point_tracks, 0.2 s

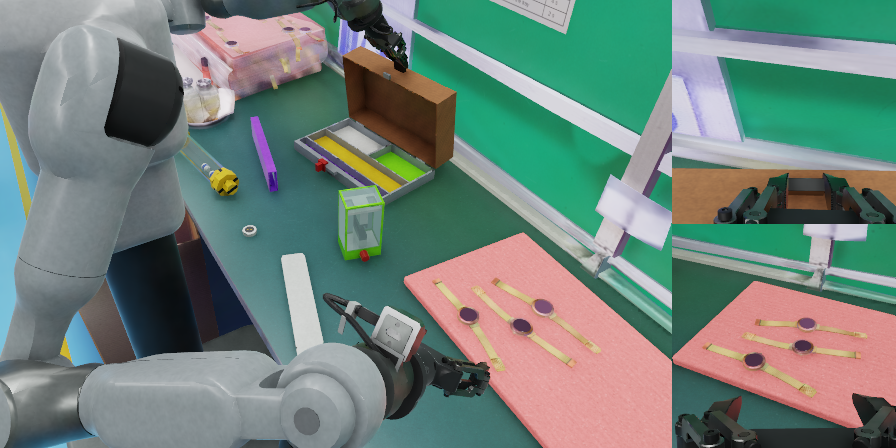R 156 165 736, 52 4 85, 79 37 -49, 89. L 151 -373 1285, 48 33 81, 64 50 -59, 30. Camera 793, 0 -76 -66
0: (418.1, 364.9, 0.634)
1: (418.2, 329.3, 0.763)
2: (491.6, 369.3, 0.709)
10: (379.3, 31.0, 1.187)
11: (408.7, 66.5, 1.270)
12: (393.4, 59.4, 1.299)

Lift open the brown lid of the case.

10: (392.2, 28.1, 1.212)
11: (417.8, 64.1, 1.297)
12: (404.4, 57.9, 1.322)
